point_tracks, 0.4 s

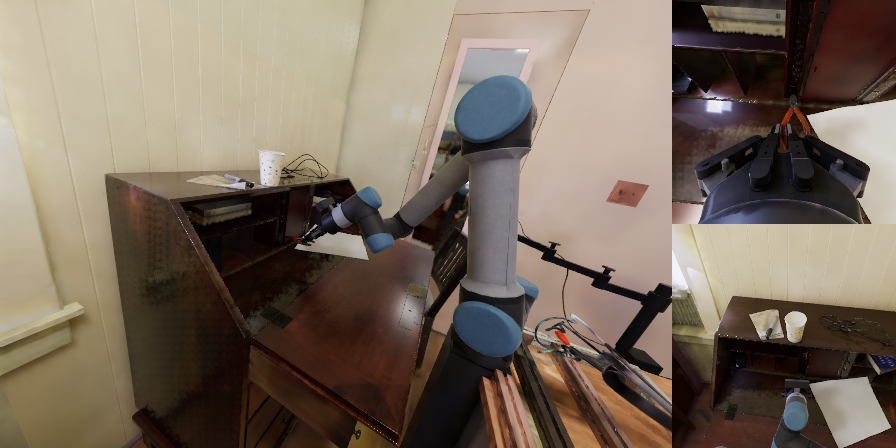R -107 56 836, -75 48 46, 38 -26 89, 9. Camera 422, 17 -93 -32
0: (331.0, 223.7, 0.781)
1: (304.3, 240.8, 0.824)
2: (308.2, 238.3, 0.849)

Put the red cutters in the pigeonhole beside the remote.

0: (320.3, 241.5, 0.633)
1: (287.5, 258.7, 0.677)
2: (291.2, 256.1, 0.695)
